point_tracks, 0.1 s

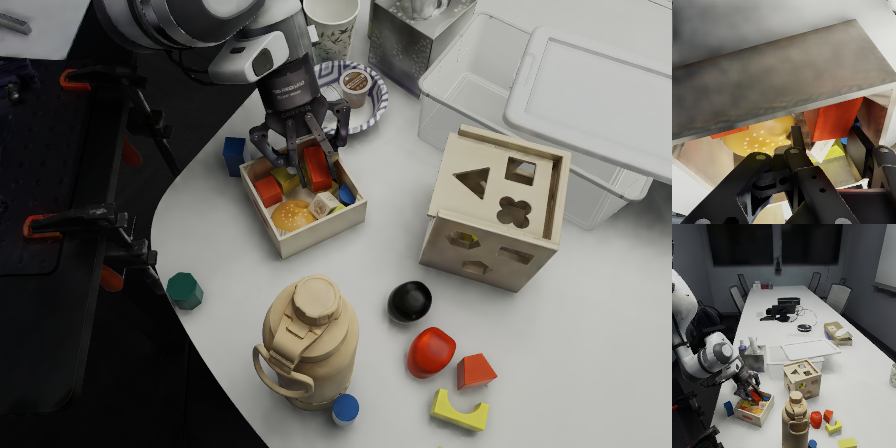R -26 -69 720, 26 79 56, 95 -31 0, 39. Camera 663, 1 -46 -89
0: (290.8, 94.4, 0.653)
1: (297.2, 180.7, 0.720)
2: (337.1, 167.8, 0.720)

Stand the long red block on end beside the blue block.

0: (293.0, 91.0, 0.661)
1: (296.4, 176.9, 0.728)
2: (336.5, 164.5, 0.730)
